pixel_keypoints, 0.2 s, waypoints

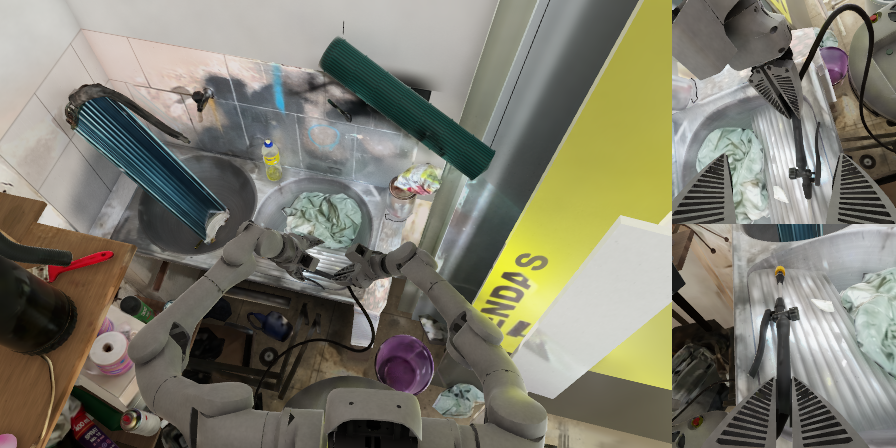R 3 176 1563, -61 24 76, 42 -70 57, 14. L -75 111 1461, 34 22 91, -44 89 -5, 119. Camera 1485, 0 -47 -88

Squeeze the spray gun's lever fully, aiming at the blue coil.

R523569501499582503502575498 L459543499465586499486521500
